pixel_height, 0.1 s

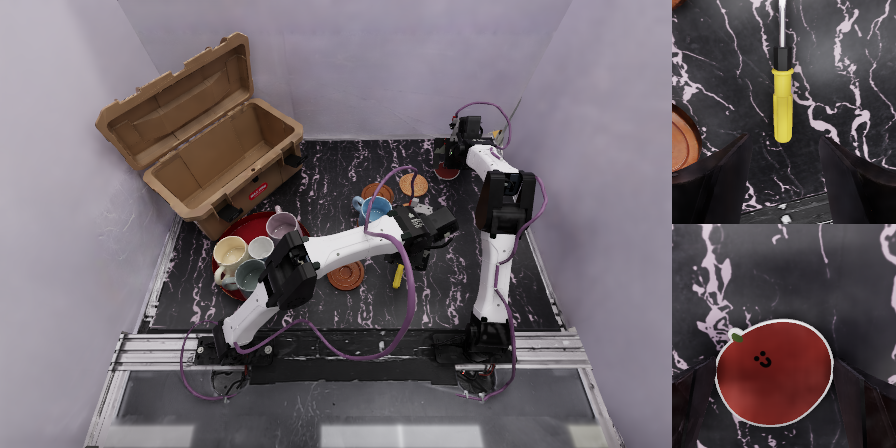R 374 834 733, 4 76 65, 100 0 -7, 87. L 163 764 335, 15 93 34, 95 -4 -32, 48. Camera 852, -2 86 51, 100 3 0

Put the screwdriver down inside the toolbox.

R448166015499500500495 L402267061499499505501
